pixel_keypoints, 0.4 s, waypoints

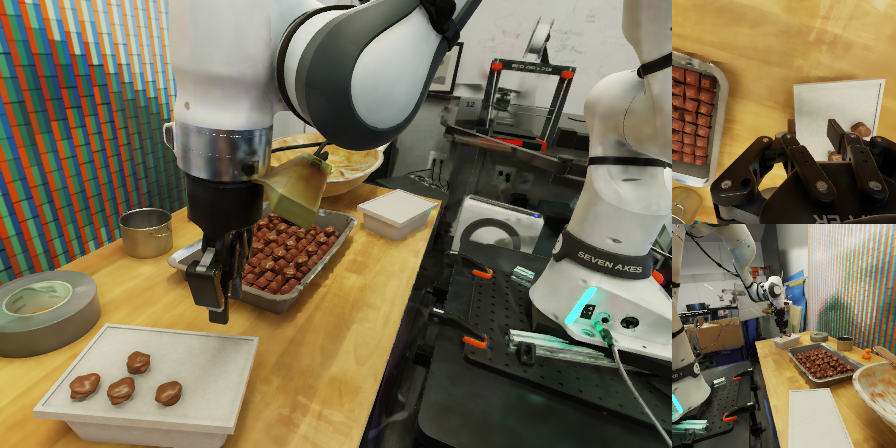R -131 93 440, -13 88 45, -9 44 -89, 37. Camera 417, 11 -89 -44

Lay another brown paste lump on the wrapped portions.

R320548312336672334326732327
